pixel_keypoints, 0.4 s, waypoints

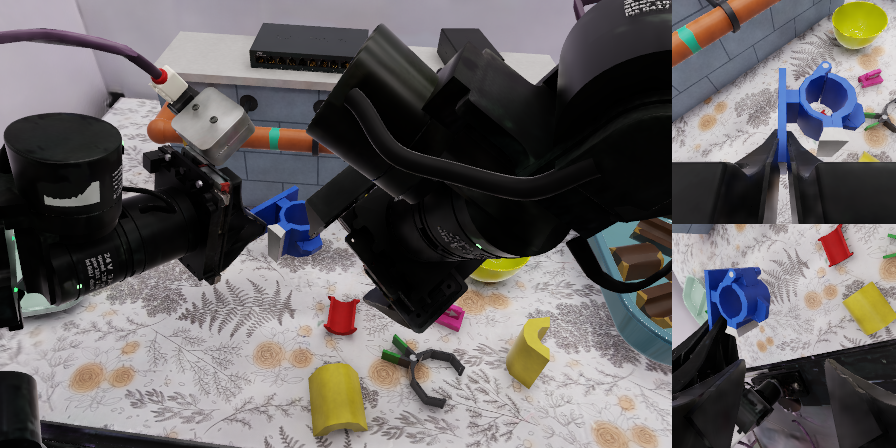R 14 27 378, -22 10 97, 63 77 6, 68. L -81 -3 454, 63 -30 71, 73 55 -41, 6. Camera 519, 4 -72 -69

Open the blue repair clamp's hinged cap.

R552562548480425494539549556 L338582511446501502432497506
